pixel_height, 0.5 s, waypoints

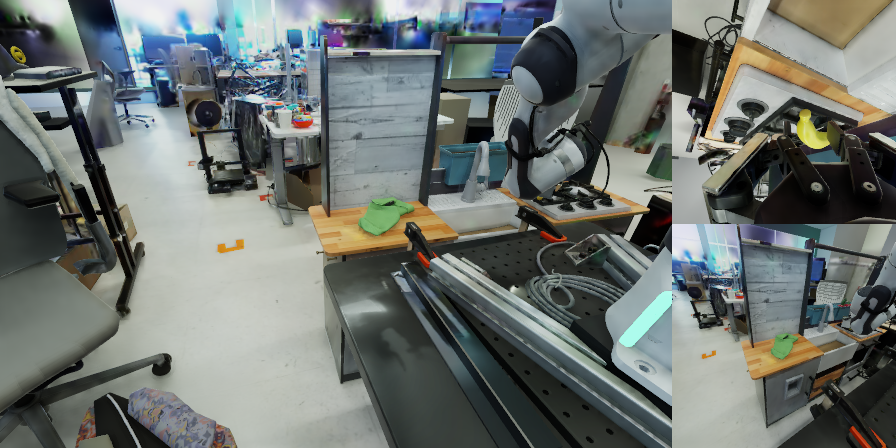R 660 428 996, 51 73 45, -69 4 72, 42. Camera 497, 0 49 87, 100 0 0

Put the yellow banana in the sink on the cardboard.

R540194050499501501490
